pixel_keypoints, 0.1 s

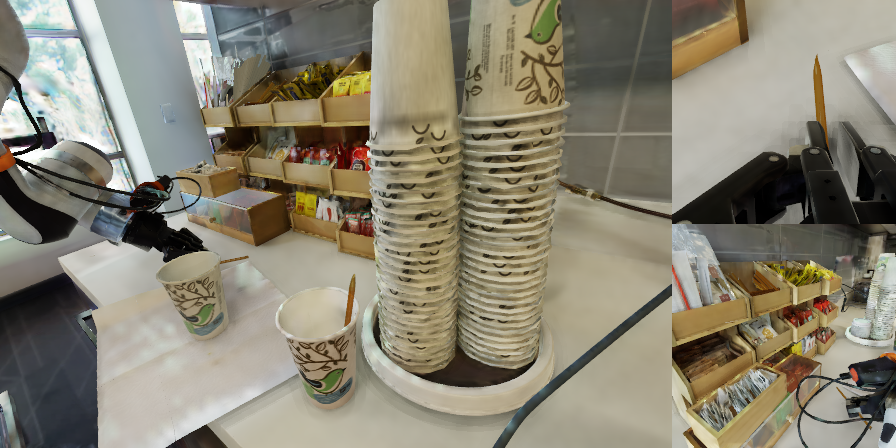R -271 76 713, 82 45 35, 21 34 -92, 15. Camera 329, -12 -92 -39

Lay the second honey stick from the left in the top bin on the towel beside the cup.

R321518505378549502375558510
